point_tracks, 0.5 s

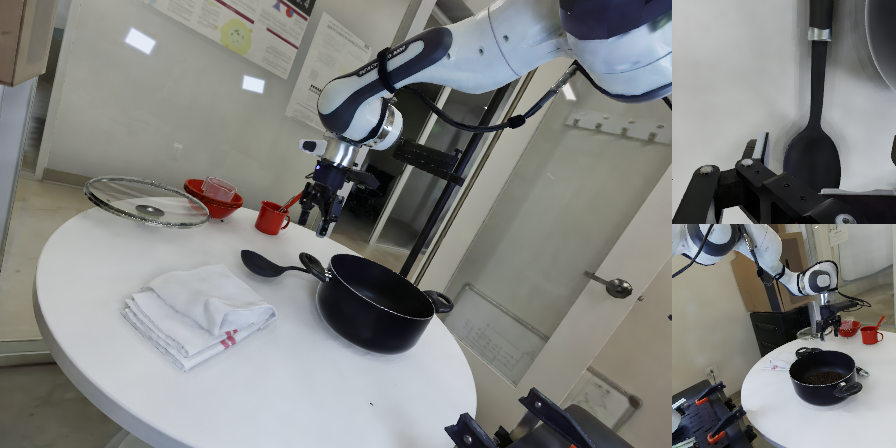R -62 17 760, -34 93 13, 53 31 -79, 88. Camera 336, 40 -89 -23
0: (326.9, 182.7, 0.744)
1: (299.4, 224.1, 0.803)
2: (321.0, 239.1, 0.718)

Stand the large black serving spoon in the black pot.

0: (320.5, 182.6, 0.729)
1: (292.9, 224.4, 0.789)
2: (313.3, 240.1, 0.703)
